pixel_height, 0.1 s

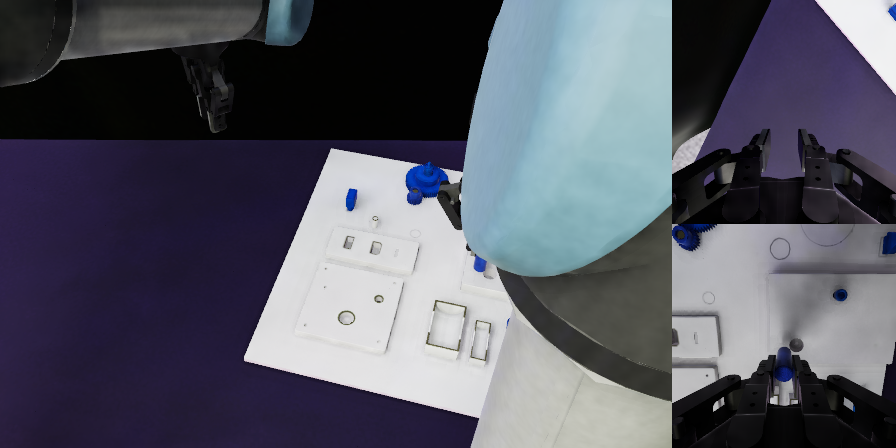R 178 630 542, 0 100 0, 96 0 -26, 15. L -167 585 734, 0 100 0, 49 0 -87, 26. Camera 713, 0 74 67, 100 0 0

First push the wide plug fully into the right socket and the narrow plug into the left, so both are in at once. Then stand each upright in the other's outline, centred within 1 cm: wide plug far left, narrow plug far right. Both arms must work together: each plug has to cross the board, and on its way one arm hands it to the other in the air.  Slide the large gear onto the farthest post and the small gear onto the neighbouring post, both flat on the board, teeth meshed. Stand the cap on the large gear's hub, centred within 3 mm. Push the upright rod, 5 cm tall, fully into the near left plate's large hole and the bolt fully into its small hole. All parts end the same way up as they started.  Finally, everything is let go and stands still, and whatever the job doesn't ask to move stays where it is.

R406263077500500500485 L212112128500500500501
